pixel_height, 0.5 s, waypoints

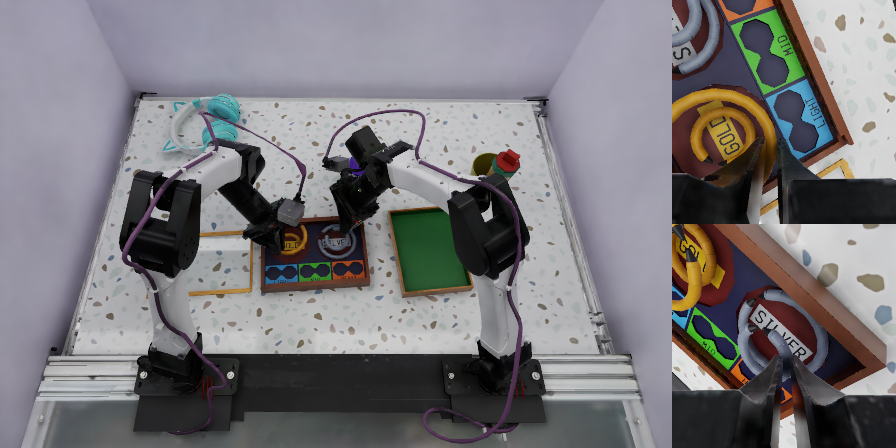R 32 917 490, -51 86 -4, 68 43 60, 9. L -110 905 433, 62 67 -41, -36 -22 -91, 9. Camera 964, 1 88 48, 100 -1 0

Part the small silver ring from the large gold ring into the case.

R343226047503501500491 L282252048493498495491
